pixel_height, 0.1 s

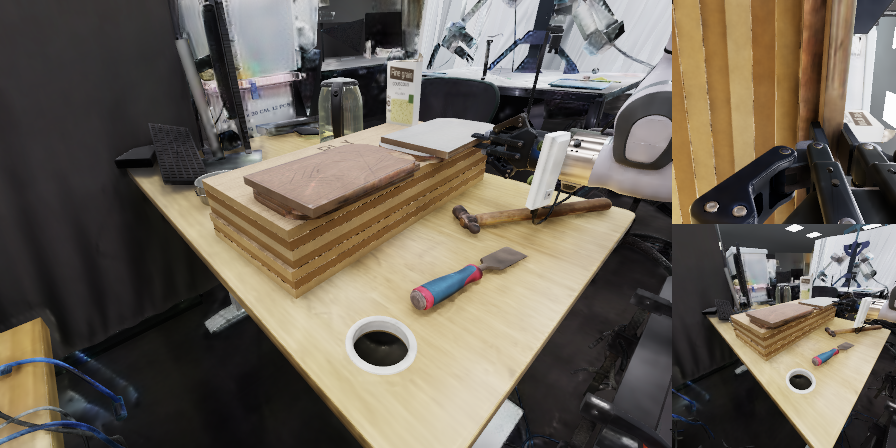R 297 210 697, -70 0 72, 0 -100 0, 15. Camera 357, -2 50 86, 100 4 0

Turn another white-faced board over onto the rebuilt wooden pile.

R479136157500500500485
